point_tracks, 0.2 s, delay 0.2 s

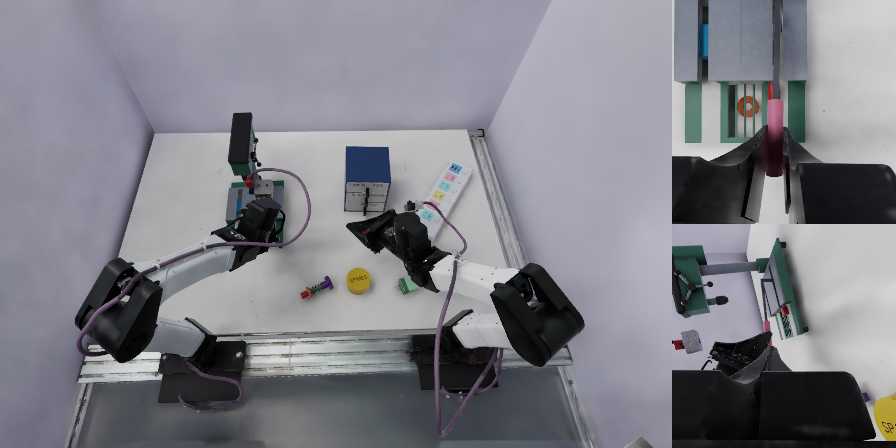R 45 3 939, -56 -47 69, 29 67 69, 0. L -188 7 985, -4 -36 93, 100 -3 3, 15. Camera 954, 1 -51 -86
0: (384.0, 249.2, 0.856)
1: (352.6, 222.4, 0.932)
2: (354.6, 227.6, 0.945)
10: (259.2, 245.1, 0.873)
11: (272.5, 226.6, 0.986)
12: (259.6, 227.0, 0.984)

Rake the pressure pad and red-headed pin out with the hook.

10: (260.2, 251.0, 0.889)
11: (270.6, 232.3, 1.001)
12: (263.2, 232.5, 1.000)
